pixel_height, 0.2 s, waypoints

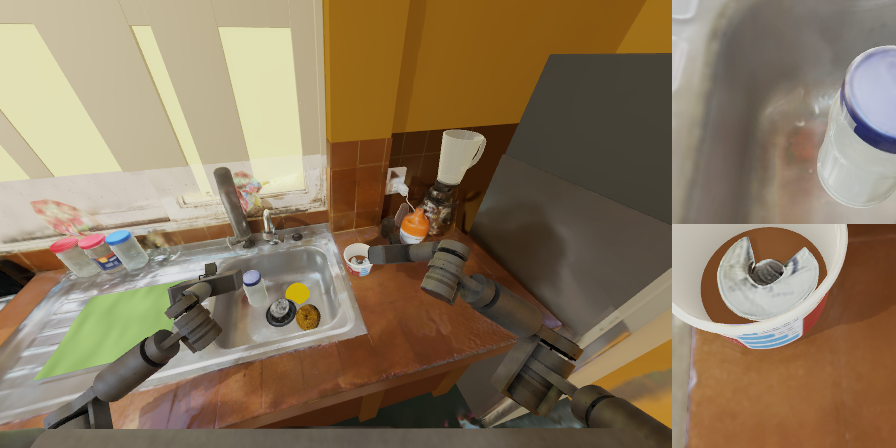R 142 481 485, -23 70 68, 97 13 20, 81. L -357 554 458, -24 62 75, 95 0 30, 82. Base. Camera 809, 0 60 80, 100 0 0

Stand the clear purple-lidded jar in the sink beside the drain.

done
